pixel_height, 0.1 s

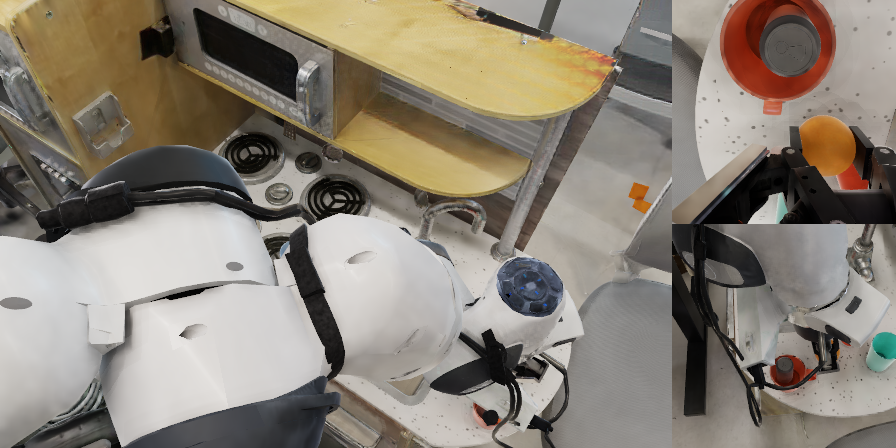R 241 868 353, 11 98 14, -82 1 57, 39. Camera 896, 0 82 58, 100 0 0

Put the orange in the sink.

R494352089500500502461
